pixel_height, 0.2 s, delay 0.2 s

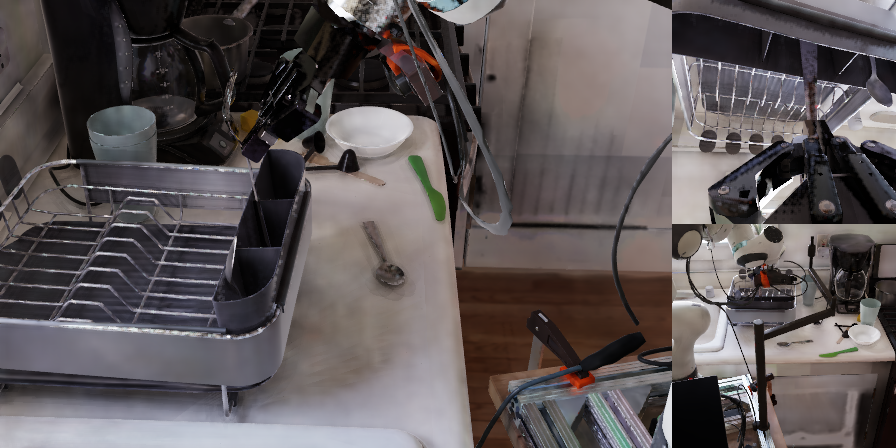R -83 435 807, -59 79 -14, 18 -4 -98, 8. Camera 669, 0 55 84, 100 0 0

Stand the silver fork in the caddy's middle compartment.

R259182194500499499493
